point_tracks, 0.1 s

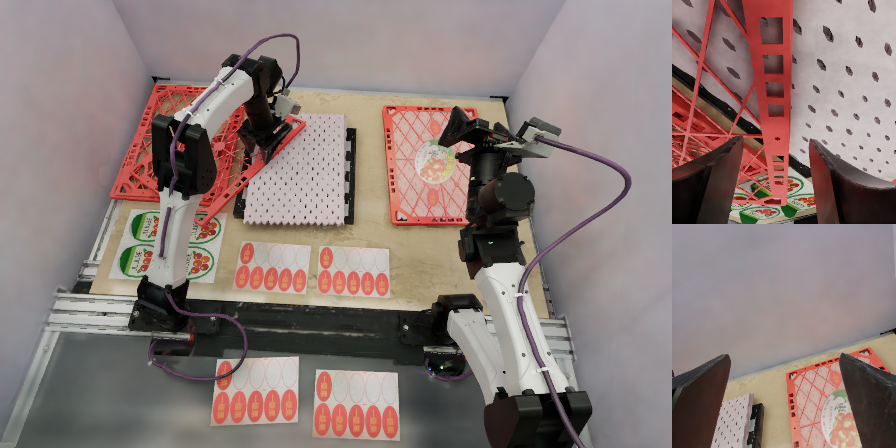R 261 -190 668, 17 -97 20, 93 22 29, 89. L -202 -189 978, 4 43 90, 79 54 -29, 54. Camera 867, 2 -46 -89
0: (473.0, 182.0, 0.645)
1: (454.3, 110.6, 0.653)
2: (503.0, 128.7, 0.684)
10: (248.7, 122.6, 0.869)
11: (270.4, 159.9, 0.967)
12: (250.1, 146.3, 0.989)

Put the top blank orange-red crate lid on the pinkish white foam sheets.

0: (473.1, 182.0, 0.644)
1: (454.3, 110.5, 0.652)
2: (503.1, 128.6, 0.684)
10: (249.0, 124.4, 0.874)
11: (270.2, 161.8, 0.971)
12: (249.9, 148.5, 0.992)
